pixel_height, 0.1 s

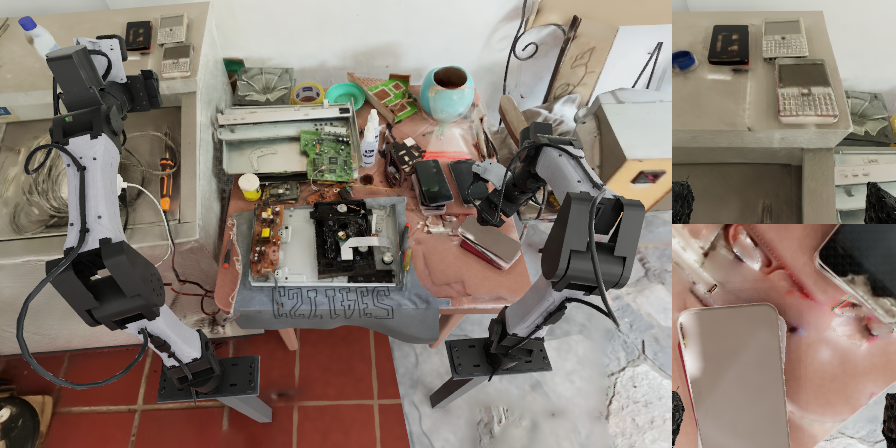R 355 799 530, -15 98 16, 71 -1 70, 93. L -409 514 656, -6 36 93, 100 -1 7, 80. Camera 895, -2 85 53, 100 2 0

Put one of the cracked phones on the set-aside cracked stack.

R494220106502488505501 L135081381500500500501
